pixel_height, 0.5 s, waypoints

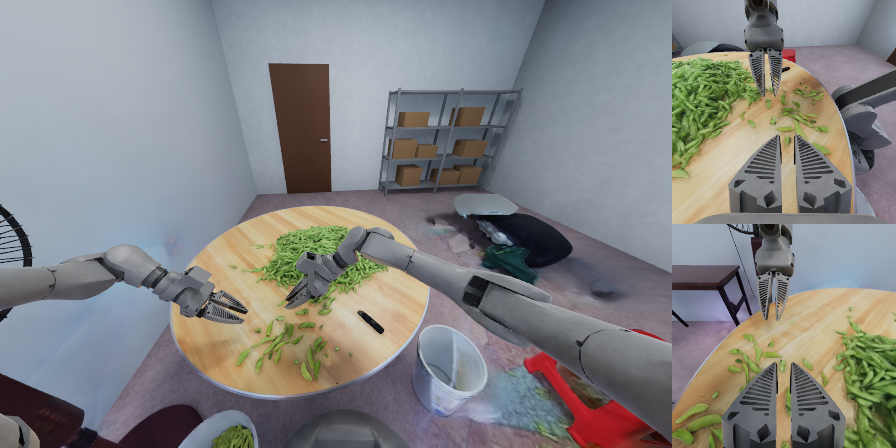R -164 561 420, -71 70 -8, -12 0 99, 23. L -309 559 370, 72 69 2, 2 0 -100, 24. Base. Camera 645, 0 51 86, 100 1 0

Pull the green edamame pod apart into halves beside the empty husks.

R289302085500499500502 L241316086500500500502 B500500500
